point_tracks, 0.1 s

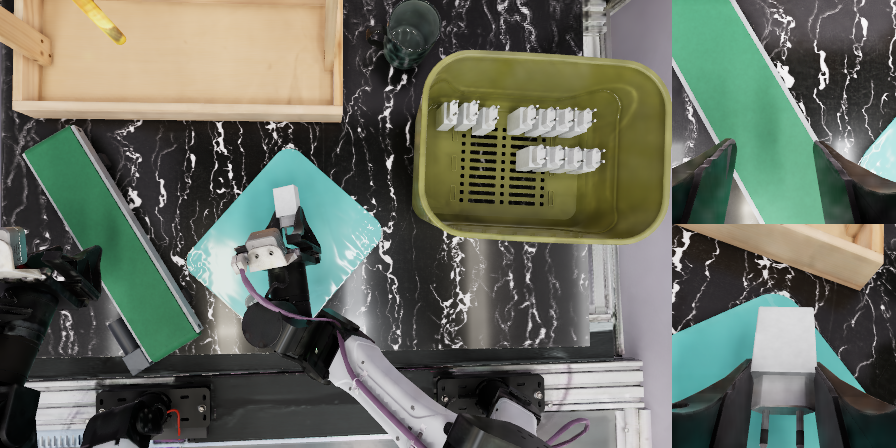R -79 -15 642, -15 -96 24, 95 -21 -22, 36. L -375 39 558, -4 -80 60, 100 -2 4, 51. Camera 741, 4 -1 -100
0: (297.4, 287.6, 0.613)
1: (272.3, 218.3, 0.648)
2: (303.8, 211.1, 0.636)
10: (38.8, 332.4, 0.486)
11: (99.0, 250.6, 0.559)
12: (48.2, 251.9, 0.556)

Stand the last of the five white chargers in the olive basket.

0: (323.3, 278.2, 0.527)
1: (294.4, 204.8, 0.578)
2: (320.3, 193.8, 0.563)
10: (38.5, 332.2, 0.486)
11: (98.8, 250.5, 0.559)
12: (48.1, 251.7, 0.556)
